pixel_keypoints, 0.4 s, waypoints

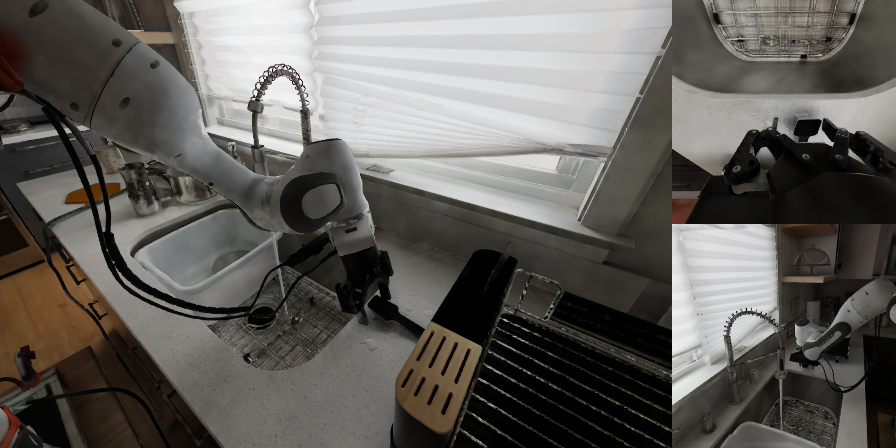R 81 174 591, 29 91 29, 64 -41 65, 75. Camera 479, -2 -85 -52

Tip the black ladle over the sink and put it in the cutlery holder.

R527535474527639470555595480
